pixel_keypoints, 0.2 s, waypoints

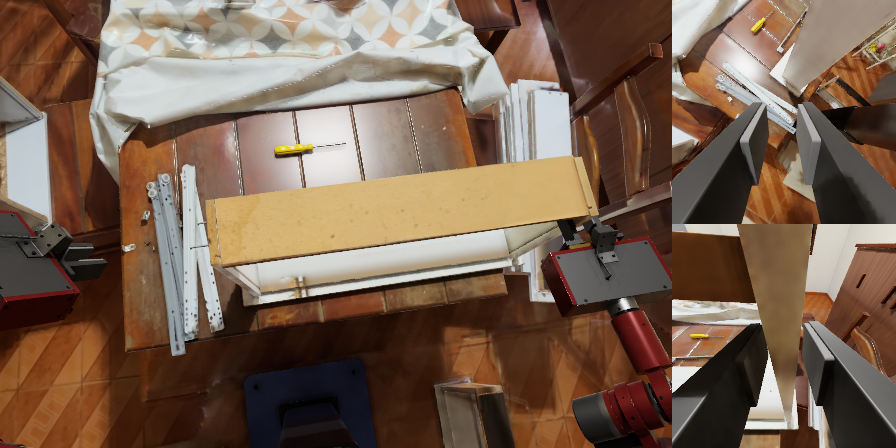R 369 -11 743, -16 -83 54, 99 -16 5, 26. L -327 49 630, 41 3 91, 70 63 -33, 21. Camera 984, 7 -26 -96

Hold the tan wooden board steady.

R773592499731490500743487498 L184557515291571496279529499
